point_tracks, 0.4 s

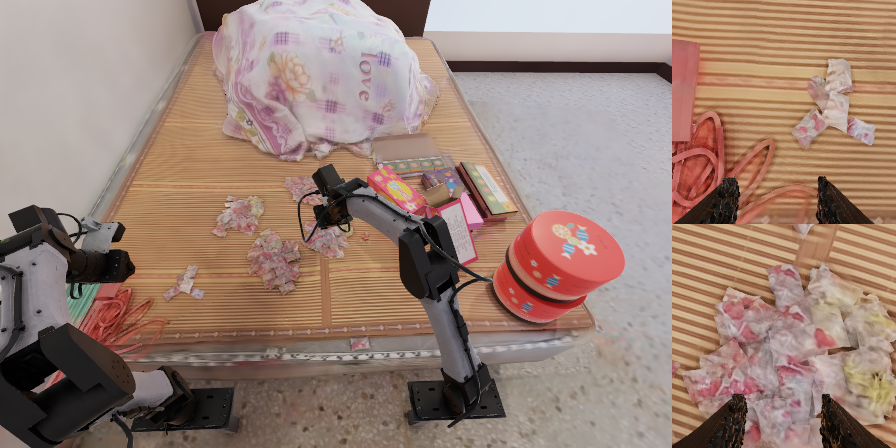R -25 -10 922, -20 23 95, 94 -21 25, 39. L -493 106 690, -4 24 97, 100 -4 6, 39. Camera 801, 2 -62 -78
0: (335.9, 210.2, 0.808)
1: (318.8, 222.9, 0.915)
2: (337.0, 218.8, 0.930)
10: (81.6, 264.7, 0.574)
11: (135.5, 269.5, 0.692)
12: (108.9, 270.7, 0.689)

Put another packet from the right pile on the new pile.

0: (331.9, 213.6, 0.841)
1: (319.4, 227.4, 0.950)
2: (337.6, 224.5, 0.959)
10: (81.6, 264.8, 0.574)
11: (135.5, 269.6, 0.692)
12: (108.9, 270.8, 0.689)
